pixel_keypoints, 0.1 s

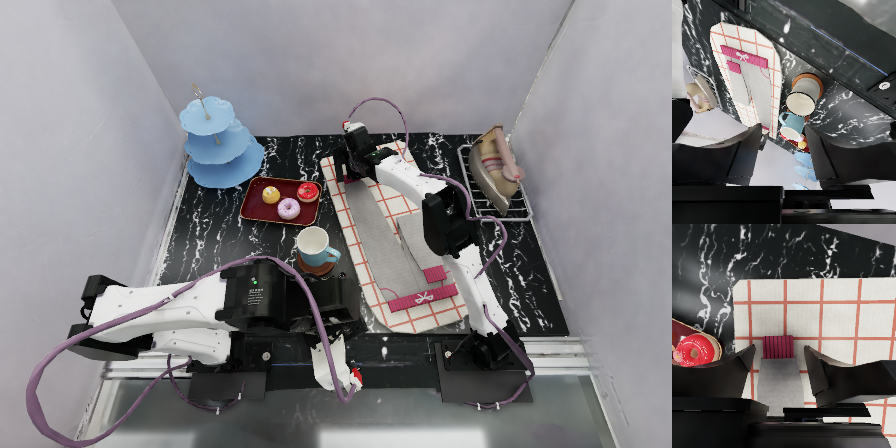R 54 -168 1028, -19 -22 96, 96 -24 13, 80. L -5 159 618, 41 38 83, -84 52 18, 69. Camera 850, -3 -51 -86

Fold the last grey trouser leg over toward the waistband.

R525433514500435513532423512 L467605500477641501518606499
